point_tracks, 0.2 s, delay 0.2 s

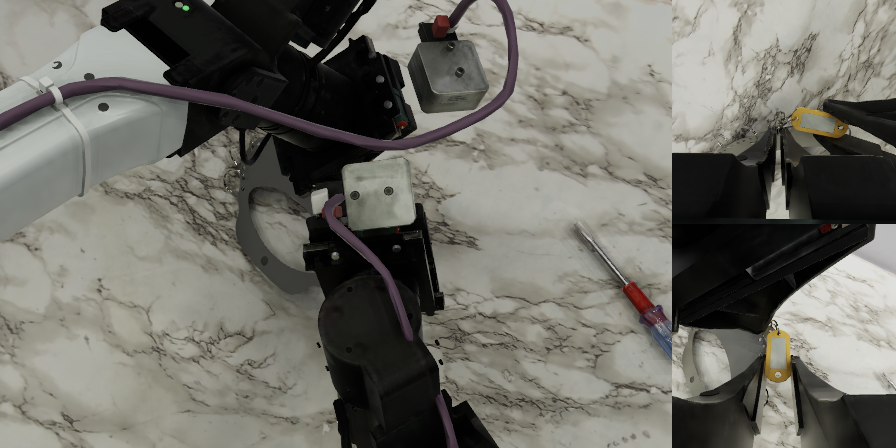R 34 -5 701, -1 -80 60, 98 -12 -15, 20. L 15 -46 715, 57 19 80, 24 89 -39, 2. Camera 755, 0 -38 -92
0: (385.5, 354.2, 0.629)
1: (354.0, 220.4, 0.704)
2: (405.1, 214.2, 0.698)
10: (259.3, 122.8, 0.619)
11: (358.6, 177.9, 0.711)
12: (351.6, 153.7, 0.719)

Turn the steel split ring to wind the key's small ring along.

0: (402.4, 352.0, 0.614)
1: (371.8, 223.8, 0.694)
2: (397.5, 221.0, 0.694)
10: (271.0, 121.7, 0.624)
11: (369.0, 174.4, 0.716)
12: (363.3, 152.5, 0.723)
